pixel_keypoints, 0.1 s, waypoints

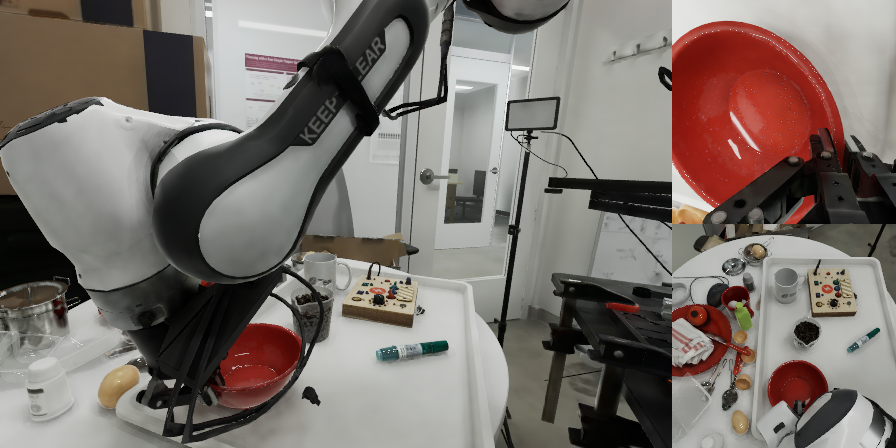R -156 210 408, 13 84 53, -37 53 -76, 4. Camera 336, 2 -98 -19

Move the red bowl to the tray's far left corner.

R340654499391719529362780471
